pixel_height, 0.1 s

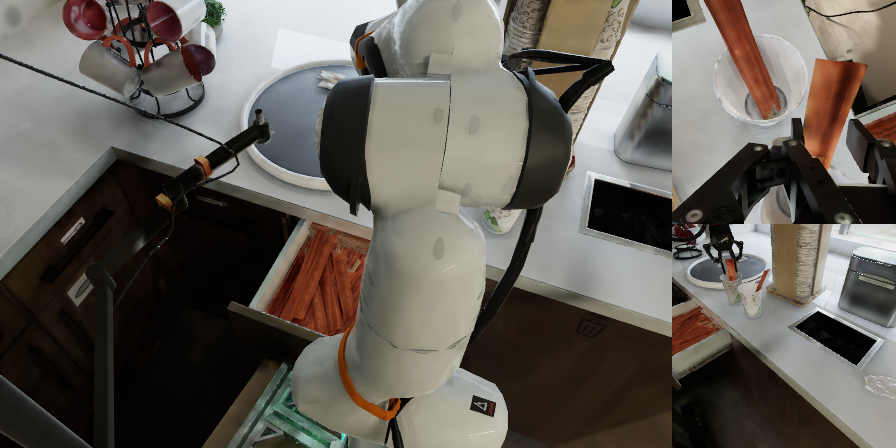R 245 693 693, 37 85 -38, -71 -1 -70, 38. Camera 855, -1 78 63, 100 1 0

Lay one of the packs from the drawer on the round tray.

R473164165500500500499
